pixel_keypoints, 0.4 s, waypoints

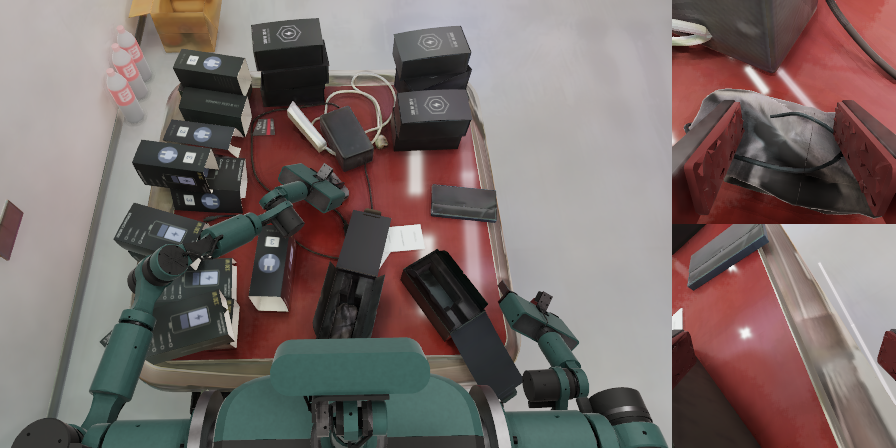R 415 161 1146, -5 -43 90, 85 45 26, 86. L -8 -115 1340, 48 -22 85, 78 55 -30, 41. Camera 1183, -1 -46 -89

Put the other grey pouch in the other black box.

R703655500664591500699620500 L477453493510453493495436492
